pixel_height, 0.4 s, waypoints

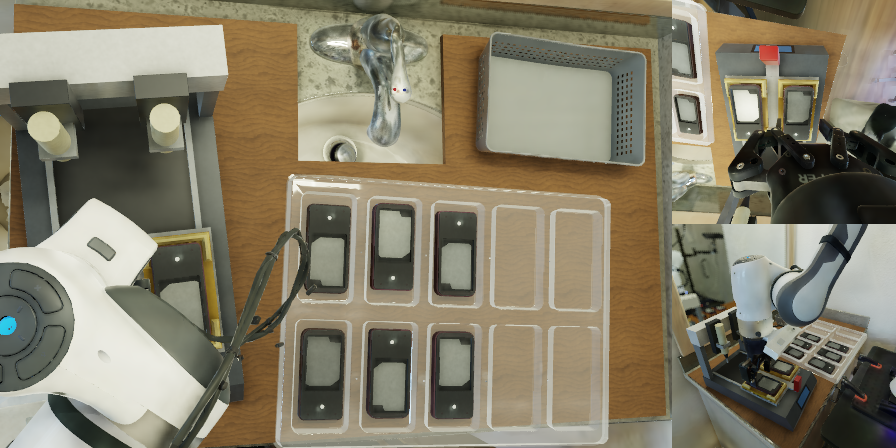R -85 752 -28, 0 100 0, -99 0 -12, 69. Camera 868, 23 97 7, 97 -23 0

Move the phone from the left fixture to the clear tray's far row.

R087306097499500500501
